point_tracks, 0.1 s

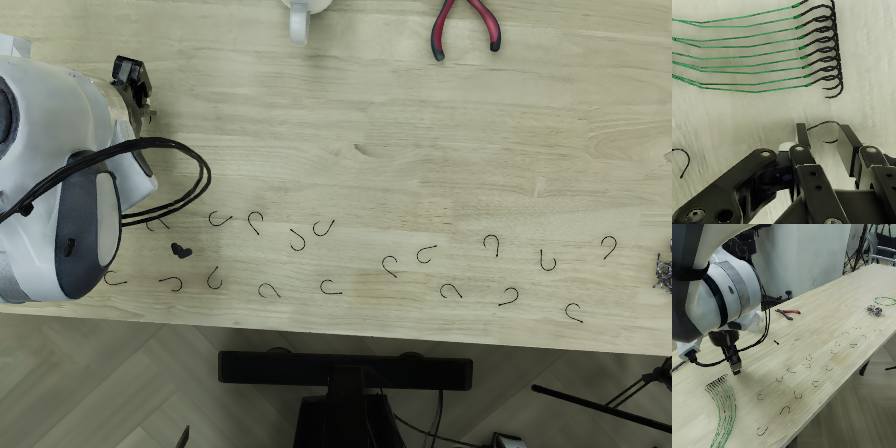R -225 -116 717, 1 -15 99, 25 -96 -15, 28. Camera 751, -2 15 -99
0: (103.0, 122.9, 0.599)
1: (138.1, 144.4, 0.721)
2: (146.3, 104.0, 0.714)

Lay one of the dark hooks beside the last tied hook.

0: (107.6, 118.7, 0.610)
1: (144.5, 129.4, 0.730)
2: (148.3, 112.3, 0.727)
